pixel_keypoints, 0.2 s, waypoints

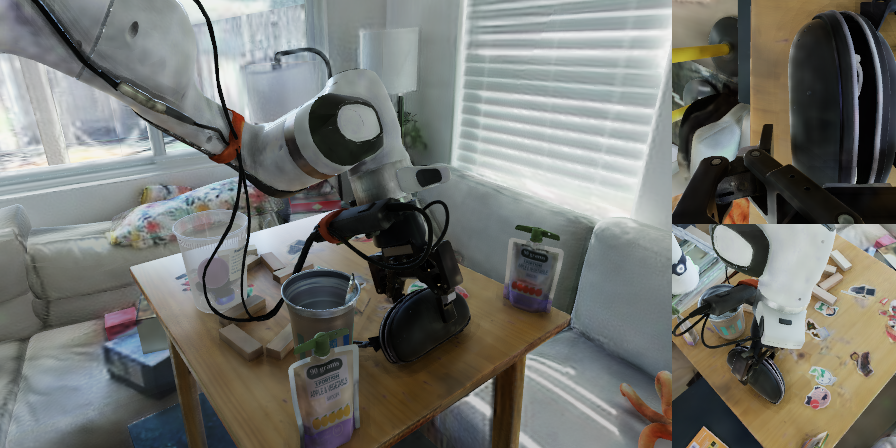R 124 131 616, 30 95 2, -56 16 81, 80. Camera 398, -3 -92 -38

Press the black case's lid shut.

R560499497616622492559623503
